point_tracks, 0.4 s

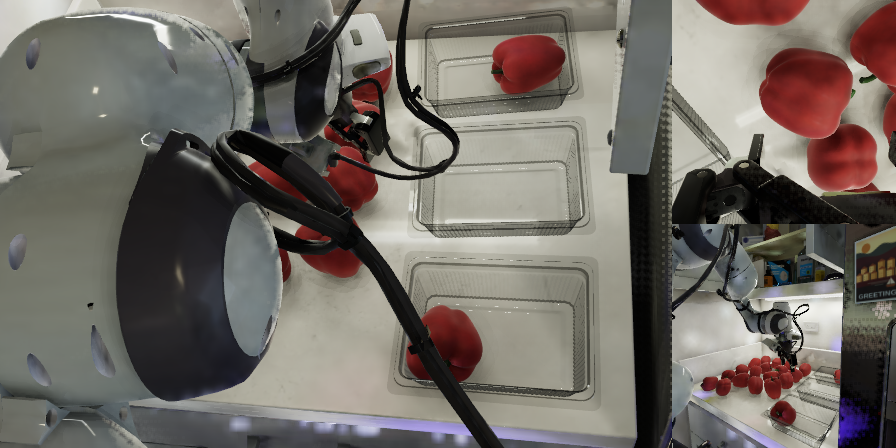R 7 -105 989, 20 37 91, -83 -42 36, 87. Camera 848, -21 -56 -80
0: (320.8, 94.8, 0.881)
1: (376.3, 159.1, 0.970)
2: (307.3, 127.8, 1.009)

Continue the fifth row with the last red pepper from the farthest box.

0: (361.7, 72.8, 0.893)
1: (413.6, 139.7, 0.980)
2: (349.3, 103.2, 1.023)
